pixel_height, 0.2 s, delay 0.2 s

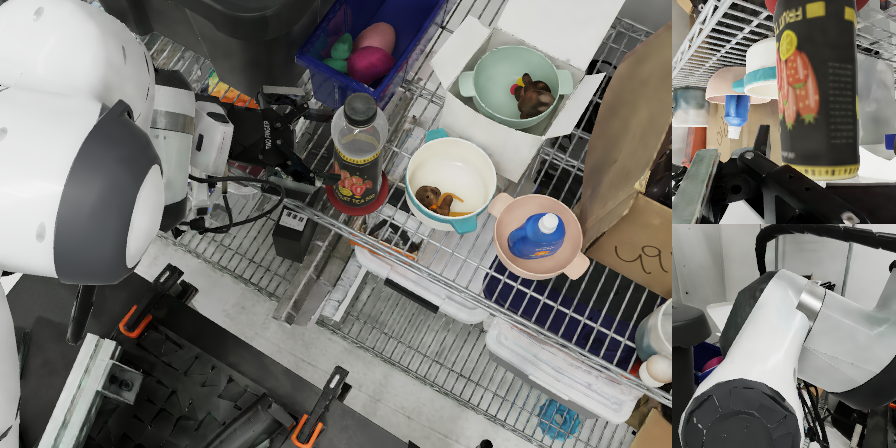R 0 987 509, 89 44 8, -9 -1 100, 88. Camera 1110, 0 93 38, 100 0 0

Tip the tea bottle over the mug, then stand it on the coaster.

R320151128499503501500
